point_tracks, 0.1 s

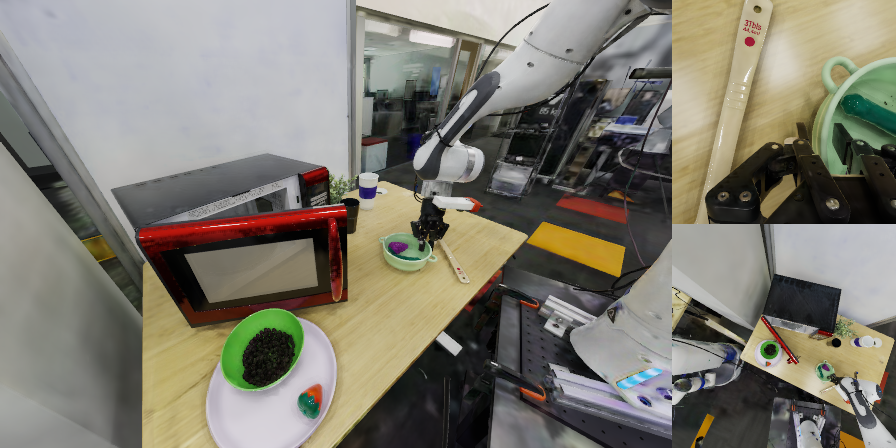R 307 81 727, -9 98 18, -97 -4 -26, 30. Camera 502, -1 -84 -54
0: (432.2, 212.8, 0.705)
1: (432.5, 247.8, 0.733)
2: (419.8, 247.6, 0.721)

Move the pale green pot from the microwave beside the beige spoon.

0: (431.7, 211.8, 0.706)
1: (431.7, 246.7, 0.736)
2: (419.0, 246.5, 0.722)
